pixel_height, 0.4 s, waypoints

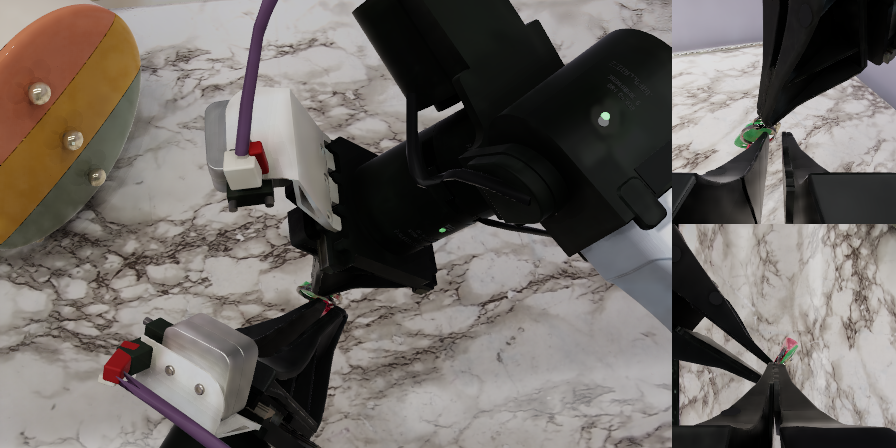R -19 490 166, -74 66 -14, -11 9 99, 2. L -21 509 143, 49 -4 87, 84 -24 -49, 12. Camera 754, -2 92 38, 100 2 0

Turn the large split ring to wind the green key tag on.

R320277264500500500498 L322311241499499501499
